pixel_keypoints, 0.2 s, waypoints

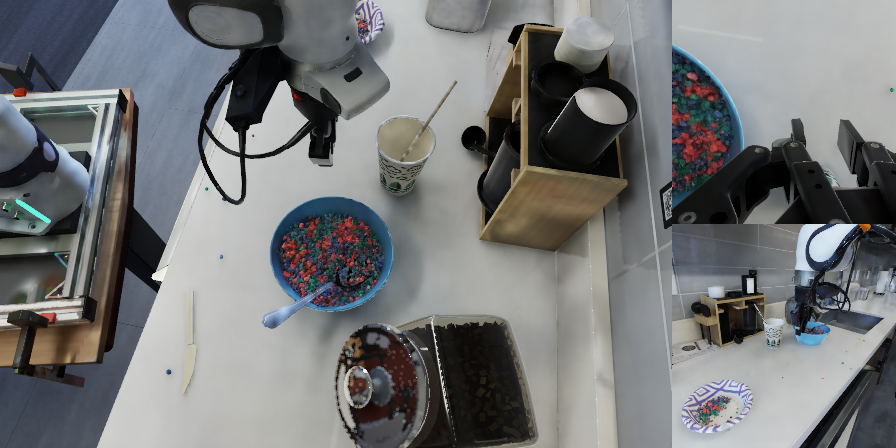R -14 -109 672, 3 43 90, 8 -90 43, 31. Camera 651, -1 -45 -90

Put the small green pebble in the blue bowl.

R474271524478378520481342518
